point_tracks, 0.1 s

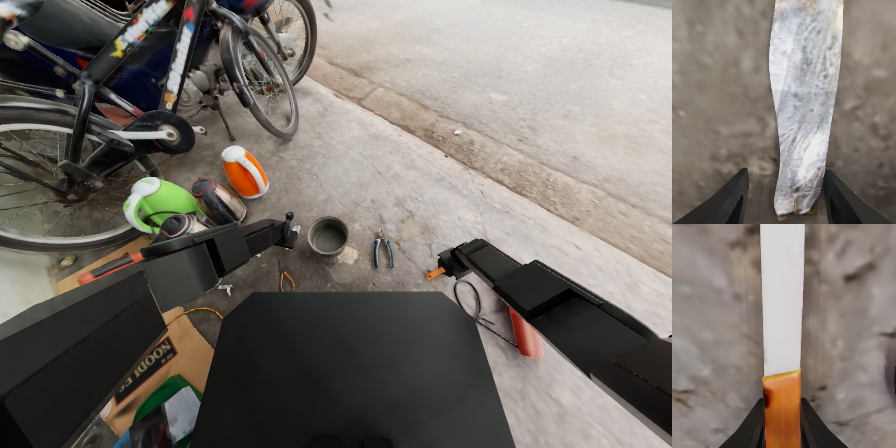R 422 180 743, 1 49 87, 41 79 -45, 21. L -203 85 803, 3 41 91, 97 19 -11, 46. Base. Camera 752, -1 -49 -87
0: (460.2, 259.7, 0.638)
1: (439.5, 265.0, 0.752)
2: (446.3, 274.2, 0.734)
10: (280.1, 233.5, 0.694)
11: (295.7, 245.4, 0.799)
12: (281.1, 242.2, 0.807)
base: (0.000, 0.000, 0.000)

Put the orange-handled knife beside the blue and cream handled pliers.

0: (460.2, 260.2, 0.639)
1: (440.5, 266.6, 0.751)
2: (445.5, 273.4, 0.737)
10: (283.0, 234.0, 0.696)
11: (298.8, 245.8, 0.801)
12: (283.7, 242.5, 0.810)
